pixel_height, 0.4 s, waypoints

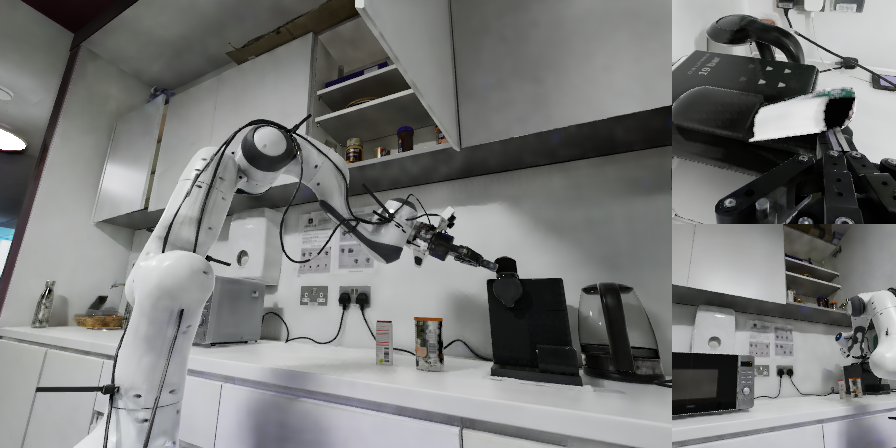R 410 -137 864, 86 43 -28, -31 0 -95, 0. Camera 131, -1 -27 96, 100 -4 0

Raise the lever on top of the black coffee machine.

R495254306499501499501
